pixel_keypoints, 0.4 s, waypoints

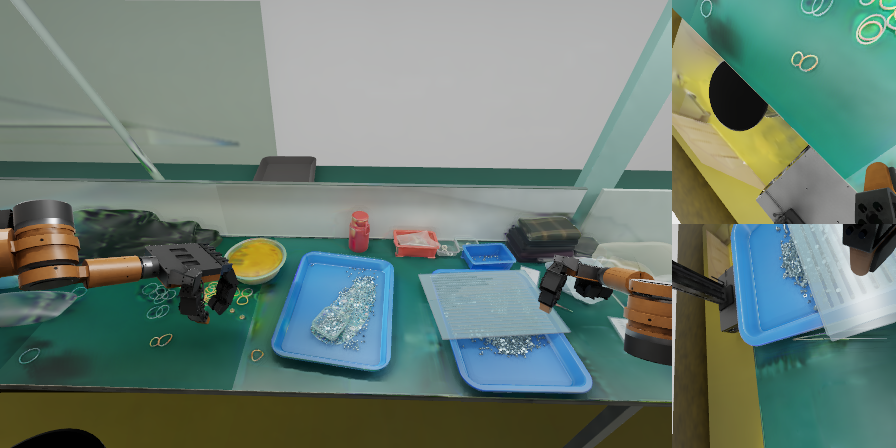R 598 225 882, -38 90 22, -75 -16 -64, 109, tips -95 -60 160, -147 -174 147, -124 -195 137, -38 -90 42, -19 -109 34. L -298 209 757, -4 97 22, 8 -21 97, 48, tips -96 74 149, -101 123 152, -77 141 150, -38 91 41, -19 109 34. Base. Camera 1553, 0 -81 -59

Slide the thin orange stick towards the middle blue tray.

R736562500720619498706620503t500500500i501500501m500499501r500500500l500500499 L373560500380623496369640505t500500500i500500500m500500500r500500501l500500500 B500500500
